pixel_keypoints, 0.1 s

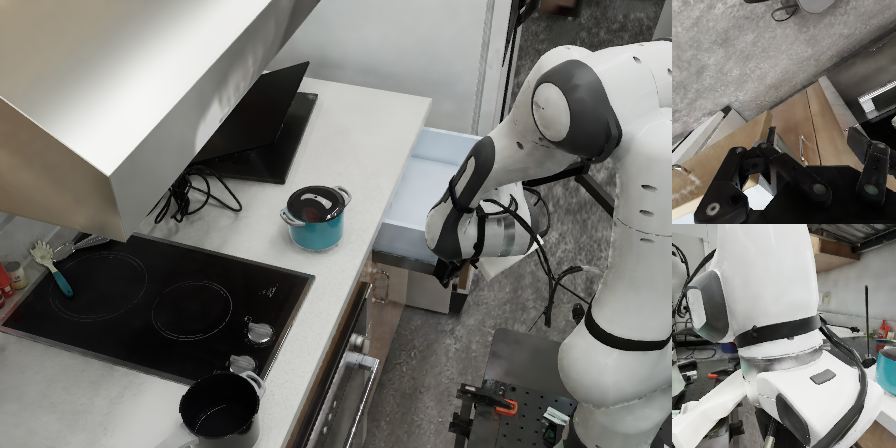R 250 104 1473, -7 62 78, -80 43 -42, 81. Camera 1176, 0 -75 -66

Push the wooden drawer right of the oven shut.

R653551520653572524627625518
